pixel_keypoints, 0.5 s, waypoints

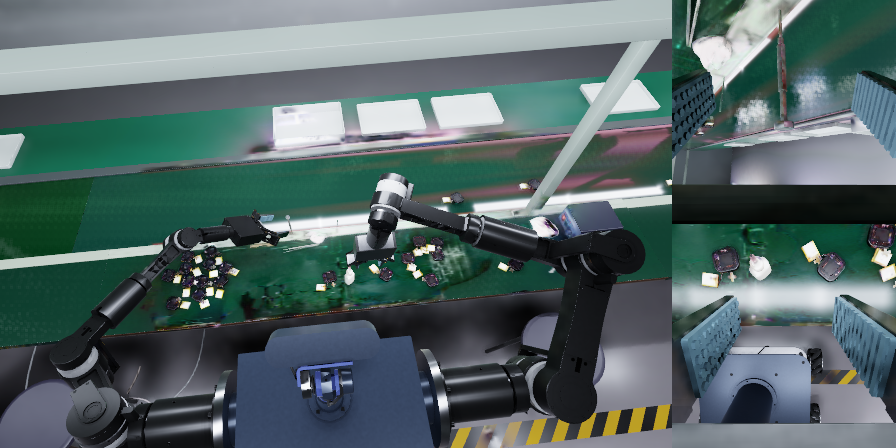R 90 108 1109, -1 33 94, 99 -10 4, 56. L -194 5 1378, 62 -10 78, -64 -64 43, 79. Camera 1246, -3 -54 -84

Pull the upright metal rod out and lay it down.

R536541500518560500547556500 L422504507442488503455509510
